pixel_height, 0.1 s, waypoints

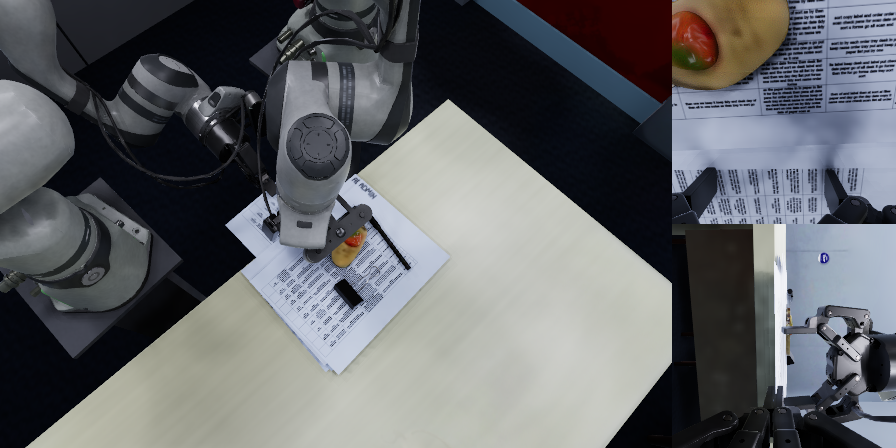R -119 750 362, 67 0 -75, 0 -100 0, 2. L -68 747 309, -14 98 16, -76 0 -65, 88. Camera 755, 0 93 36, 100 0 0

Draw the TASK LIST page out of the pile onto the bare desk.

R273190005500500501498 L305213050499500500500
